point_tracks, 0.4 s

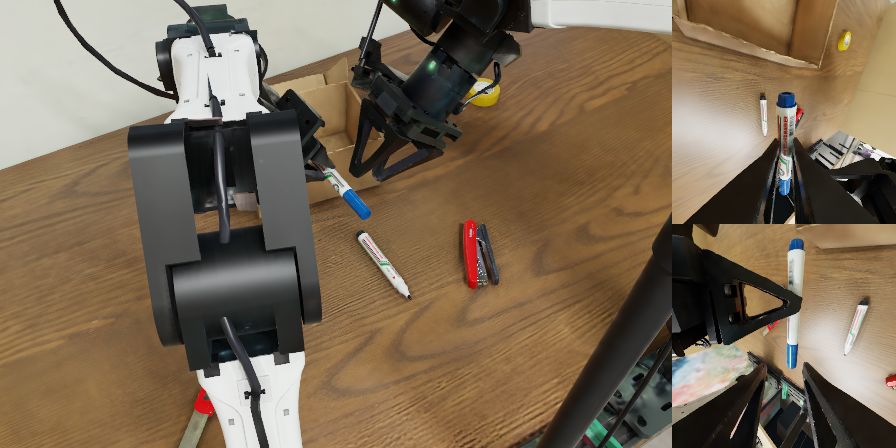R 39 -61 694, -58 72 38, 64 10 77, 38. L -16 -67 744, 55 26 79, 66 -72 -22, 14. Camera 694, 0 -65 -76
0: (441.3, 80.2, 0.648)
1: (355.0, 163.7, 0.672)
2: (386.2, 172.6, 0.716)
10: (256.0, 128.4, 0.649)
11: (331.8, 156.7, 0.741)
12: (312.9, 178.2, 0.748)

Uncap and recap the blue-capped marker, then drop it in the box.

0: (427.3, 108.6, 0.666)
1: (346.8, 192.4, 0.689)
2: (379.1, 199.2, 0.733)
10: (255.4, 128.9, 0.651)
11: (327.1, 162.2, 0.744)
12: (316.0, 174.7, 0.748)
